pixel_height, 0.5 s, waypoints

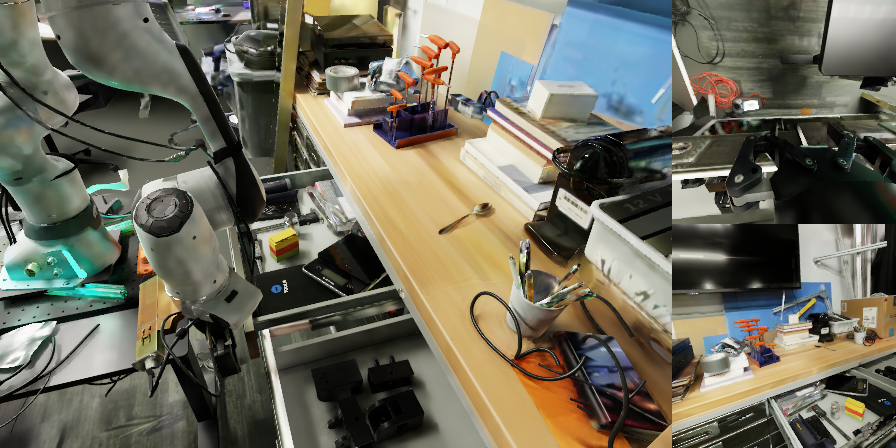R -183 618 411, 5 99 10, -29 -9 95, 84. Camera 859, 0 63 78, 100 0 0

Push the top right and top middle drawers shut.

R249343243500500500500
